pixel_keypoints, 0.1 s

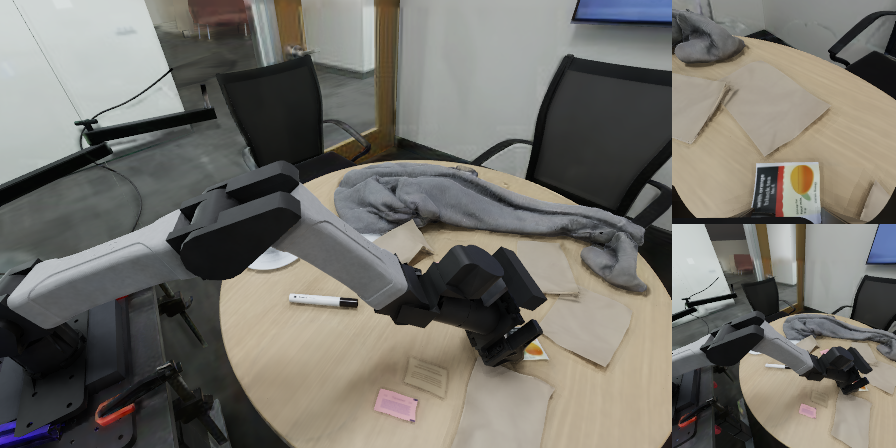R 291 200 553, 90 31 30, 5 62 -78, 56. Camera 535, -8 -78 -62

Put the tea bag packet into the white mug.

R612654503658652499677708506
